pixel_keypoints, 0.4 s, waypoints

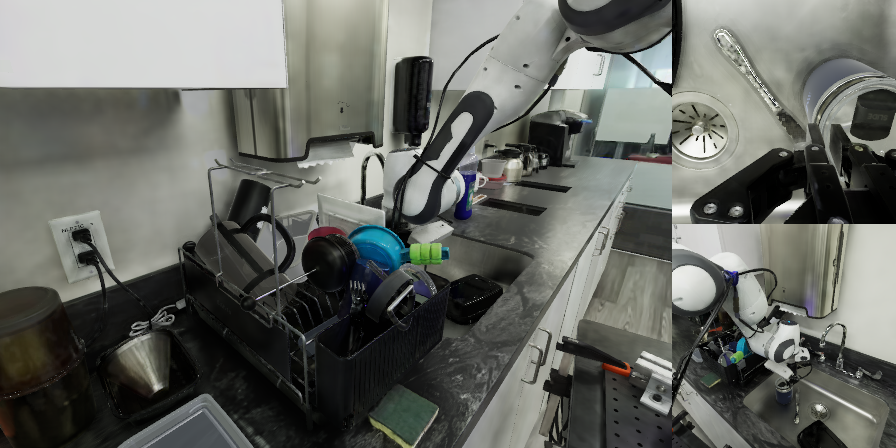R 152 159 886, 1 94 34, -72 24 -65, 9. Camera 448, -1 -94 -35

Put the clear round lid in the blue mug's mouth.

R562535505561597502557601508
